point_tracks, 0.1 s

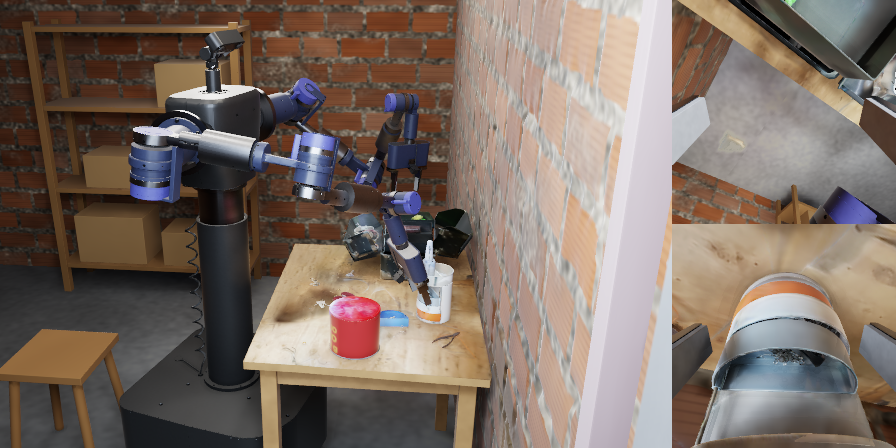R 244 201 1867, 35 83 43, -29 -33 90, 87. L 247 -126 2307, -5 93 36, -88 13 -46, 90. Camera 909, 0 -94 -34
0: (407.6, 260.1, 1.816)
1: (428.2, 301.9, 1.819)
2: (412.9, 285.9, 1.915)
10: (408.2, 156.1, 2.263)
11: (392.2, 190.3, 2.282)
12: (417.7, 187.0, 2.332)

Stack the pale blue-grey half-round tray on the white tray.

0: (407.6, 260.5, 1.818)
1: (428.0, 302.2, 1.822)
2: (413.0, 286.5, 1.916)
10: (408.1, 156.1, 2.264)
11: (392.2, 190.3, 2.282)
12: (417.6, 187.0, 2.333)
